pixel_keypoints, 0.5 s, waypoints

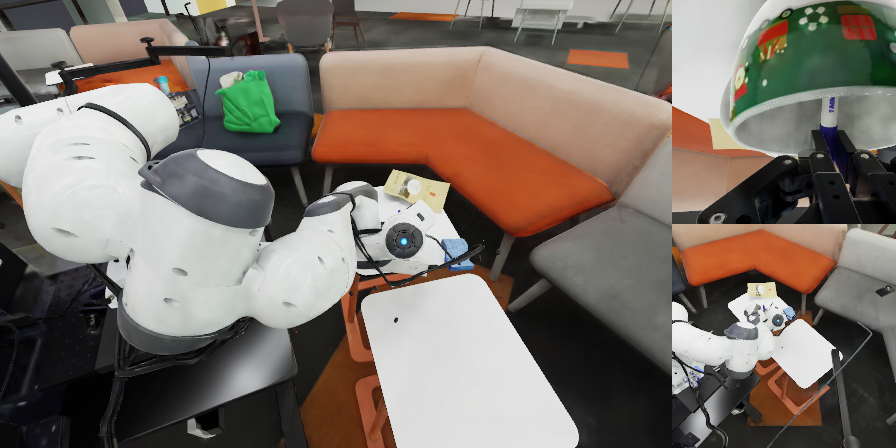R 182 8 907, 17 -6 98, -98 -10 16, 13. Camera 738, -6 -72 -69

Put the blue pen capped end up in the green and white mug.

R563508503566503503559502501
